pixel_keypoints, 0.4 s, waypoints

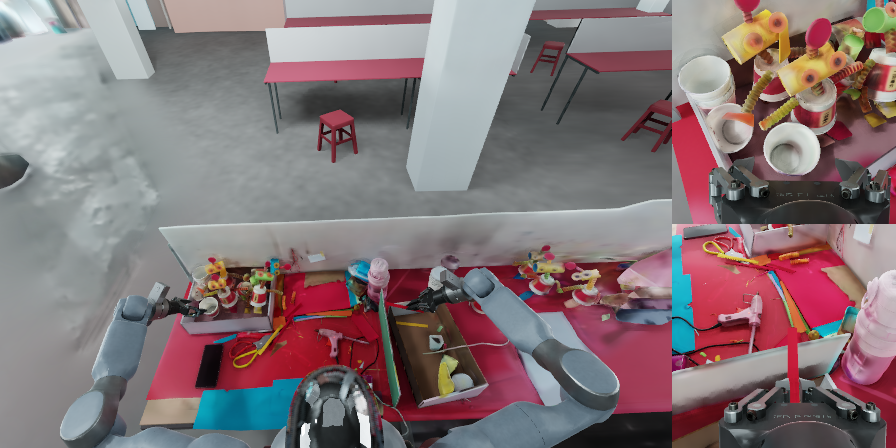R 273 313 1146, -61 44 66, 24 -69 68, 11. L -563 336 1247, 28 21 94, 89 31 -34, 87. Camera 1245, -2 -71 -71

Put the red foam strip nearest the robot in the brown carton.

R608612581584630573583624566 L341624500374631498353613502
